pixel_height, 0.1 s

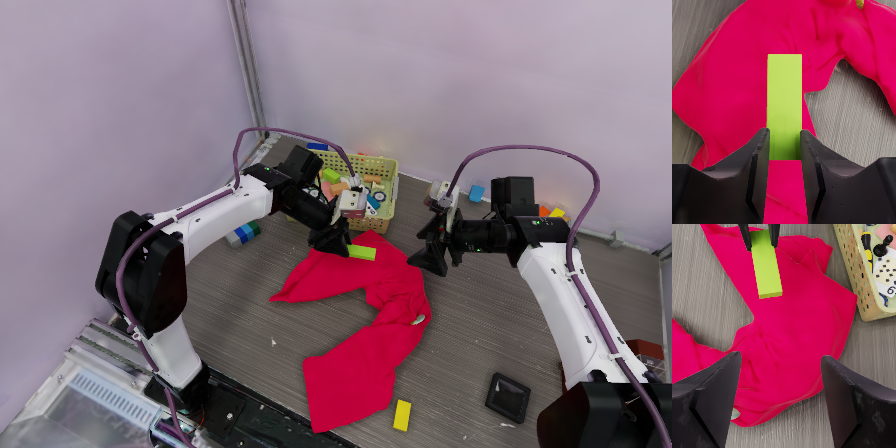R 159 605 374, -82 47 33, 38 0 93, 61. L 25 655 405, 80 57 -18, -17 -7 -98, 24. Camera 803, 0 82 58, 100 0 0

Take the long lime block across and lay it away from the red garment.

R410245202499491503499 L360240171504505494489
